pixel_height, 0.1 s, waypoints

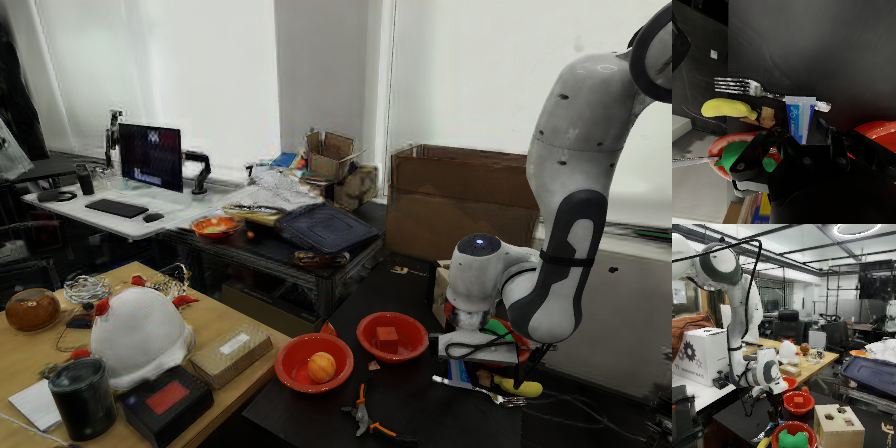R 283 584 602, 8 98 17, -98 5 19, 59. Camera 611, 0 37 93, 100 -1 0

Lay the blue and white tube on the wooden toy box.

R456367020500500500501
